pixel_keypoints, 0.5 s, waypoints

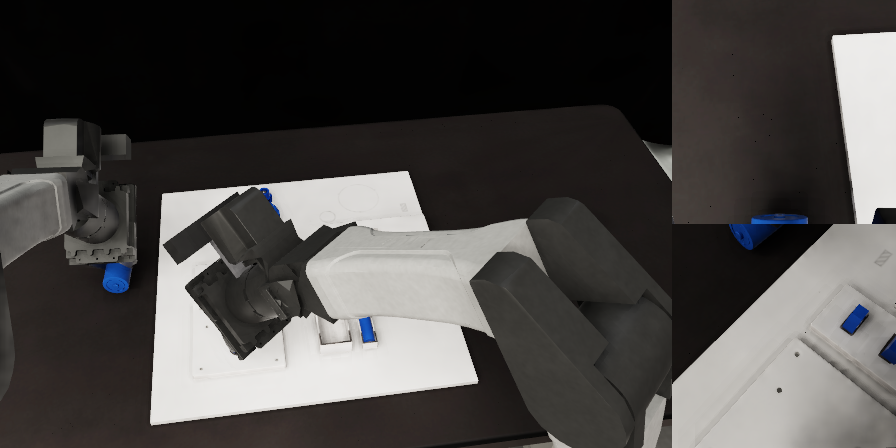R -109 133 787, -49 24 84, 65 -54 53, 30. L -294 53 896, -5 15 99, 100 -5 6, 29. Camera 706, 0 -70 -71

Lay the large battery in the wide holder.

R473646440406686445440640450 L251534488287549489272550491
